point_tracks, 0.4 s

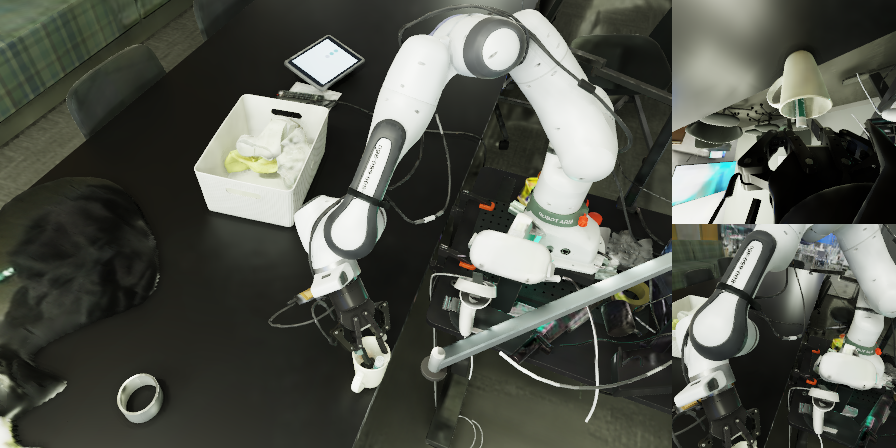R 82 272 1090, 41 91 8, 84 -41 36, 40. Camera 1126, 0 -67 -75
0: (351.9, 302.5, 1.081)
1: (363.3, 361.1, 1.080)
2: (386.7, 346.8, 1.101)

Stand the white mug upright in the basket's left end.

0: (352.9, 302.1, 1.080)
1: (364.0, 360.8, 1.079)
2: (387.3, 346.7, 1.100)
